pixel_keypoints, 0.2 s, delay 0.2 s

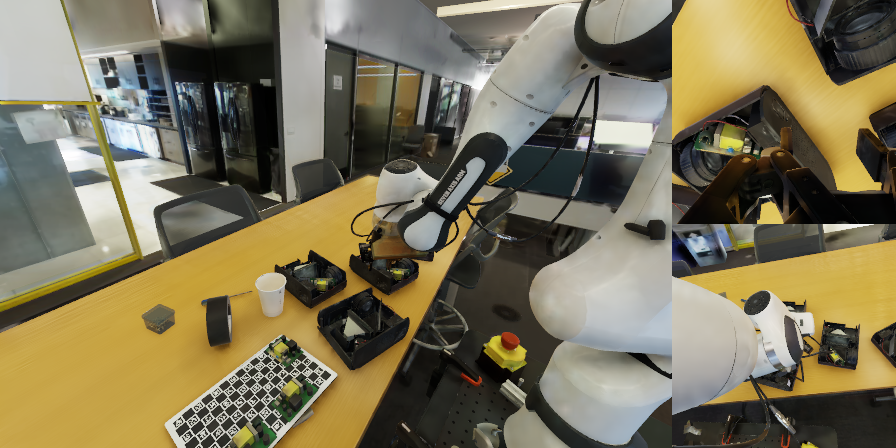R 131 128 824, -3 74 67, -99 4 -10, 49. Camera 603, 4 -91 -42

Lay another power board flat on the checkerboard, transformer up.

R565526532567557544548555554
